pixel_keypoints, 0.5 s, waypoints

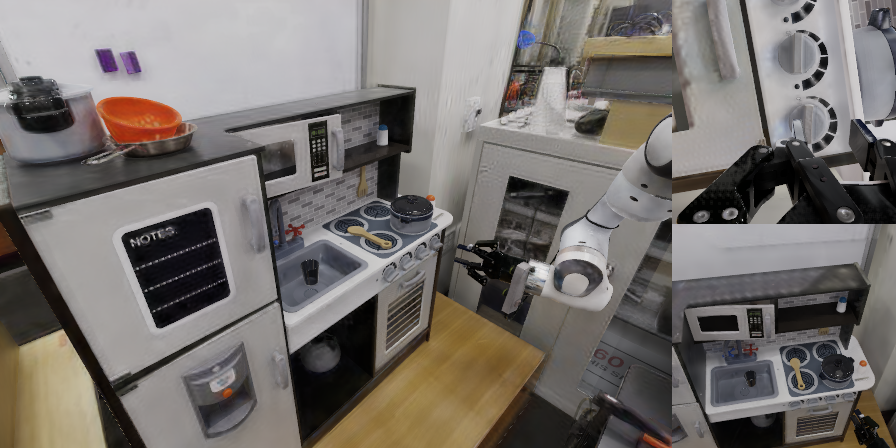R 358 86 983, -84 -27 48, 8 -92 -38, 38. Camera 586, -3 -87 -49

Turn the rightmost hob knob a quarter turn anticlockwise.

R666565520620555517624533521
